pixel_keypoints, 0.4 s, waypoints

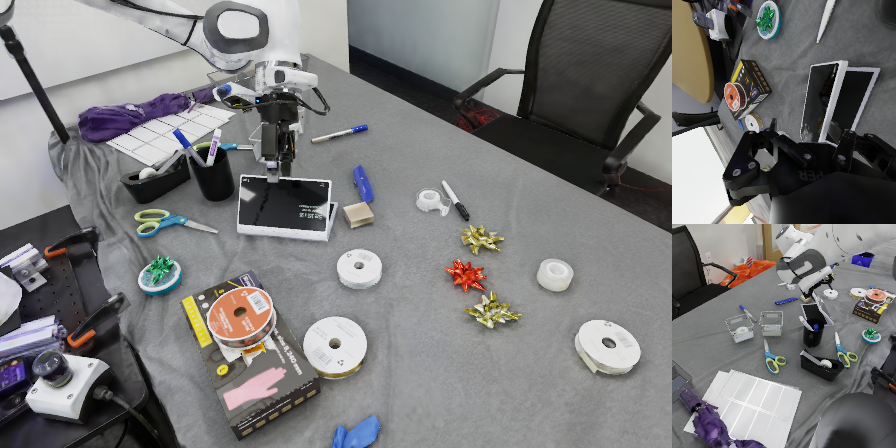R -110 -81 836, -1 99 13, 15 -12 98, 88. Camera 611, -6 -74 -67

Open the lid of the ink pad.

R423369401420481453436452442
